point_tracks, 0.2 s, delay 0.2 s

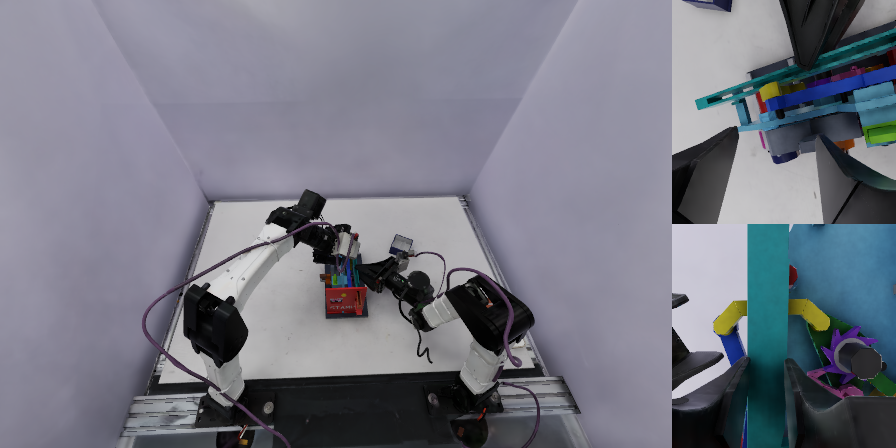R 74 142 829, -74 -49 46, 1 67 74, 26. L 11 82 783, 71 39 58, -27 92 -29, 59. Camera 878, 0 -62 -79
0: (391.7, 292.7, 0.774)
1: (360.2, 265.2, 0.812)
2: (359.3, 273.2, 0.846)
10: (308.5, 237.0, 0.713)
11: (336.0, 264.7, 0.771)
12: (343.1, 239.3, 0.795)

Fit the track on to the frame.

0: (392.3, 296.4, 0.768)
1: (360.6, 269.3, 0.810)
2: (359.9, 275.4, 0.836)
10: (308.5, 237.0, 0.713)
11: (336.0, 264.8, 0.771)
12: (343.2, 239.2, 0.795)
